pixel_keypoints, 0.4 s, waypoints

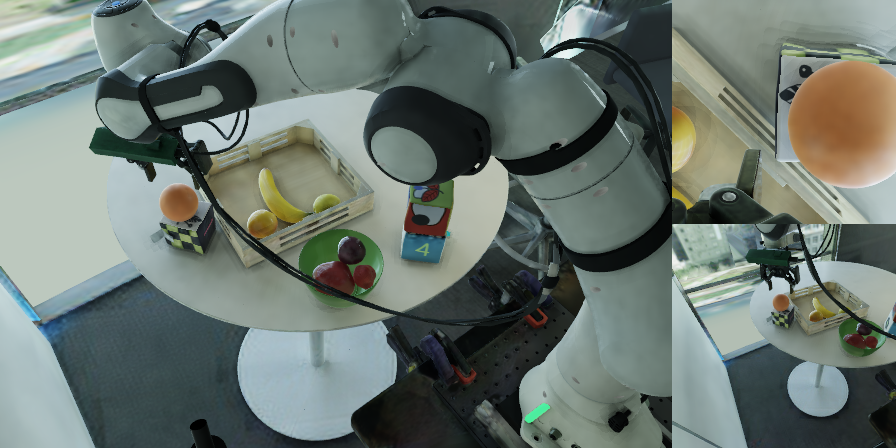R -293 -77 1000, 0 65 76, -98 -16 14, 87. Camera 879, 0 -64 -76

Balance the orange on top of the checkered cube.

R316321453364411457305397458
